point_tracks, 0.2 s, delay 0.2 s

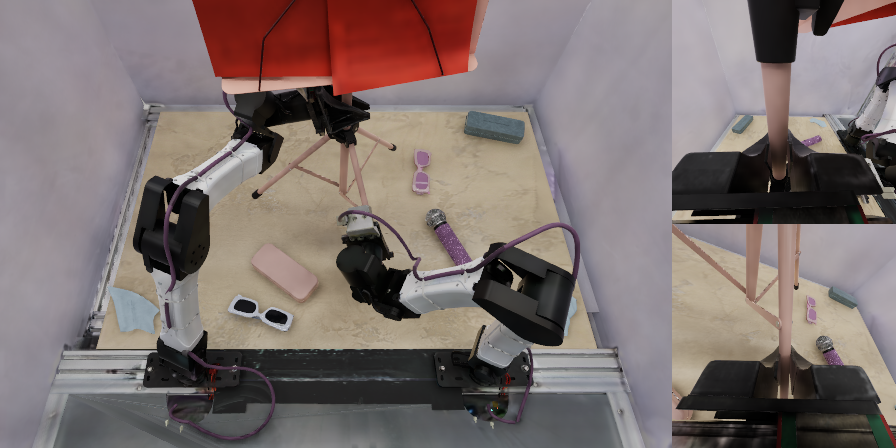R 83 7 936, 7 -77 63, 94 -16 -30, 12. L 49 -216 792, 98 -12 -18, 1 86 -52, 17. Camera 944, 0 -49 -87
0: (372.6, 272.7, 0.860)
1: (366.7, 228.2, 0.941)
2: (380.4, 226.0, 0.931)
10: (300.9, 119.8, 0.813)
11: (362.8, 116.1, 0.782)
12: (361.9, 102.2, 0.801)

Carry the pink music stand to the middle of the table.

0: (371.0, 273.5, 0.862)
1: (368.0, 228.5, 0.941)
2: (376.7, 227.2, 0.935)
10: (300.7, 121.1, 0.818)
11: (361.9, 114.4, 0.789)
12: (361.6, 106.8, 0.799)
